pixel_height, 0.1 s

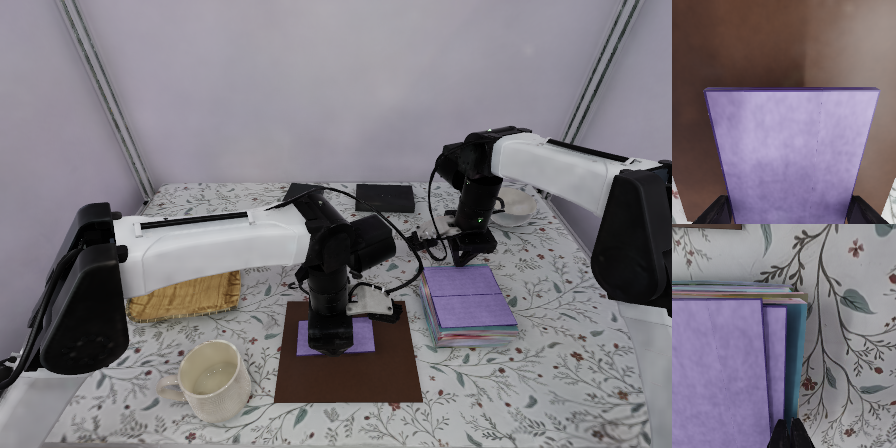R 237 499 478, 0 100 -2, -4 2 100, 0. L -12 519 333, 4 100 4, 2 3 -100, 64. Camera 578, -1 64 77, 100 1 0

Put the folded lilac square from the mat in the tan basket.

R459259081501500500500 L308308105503498498499
